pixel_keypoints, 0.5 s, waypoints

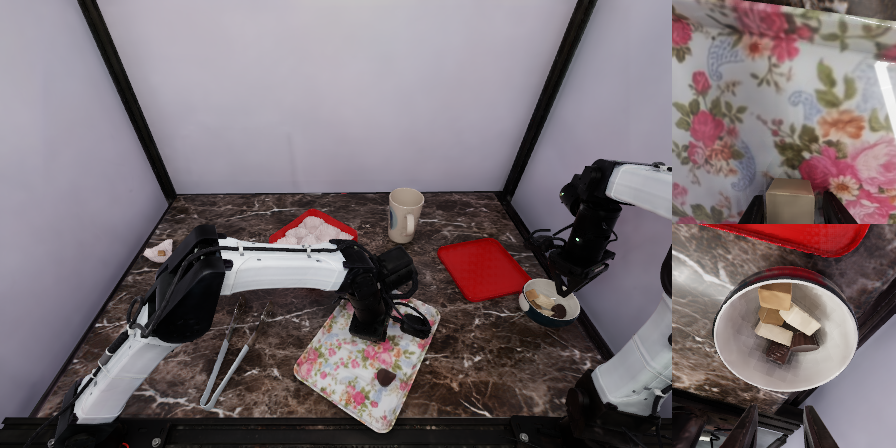R 477 132 661, 7 86 51, 90 -27 34, 31. L 91 231 694, 26 67 69, -32 74 -59, 39. Camera 652, -1 -76 -65

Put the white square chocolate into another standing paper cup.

R750523500723601502737590498 L531617497541669507544646489
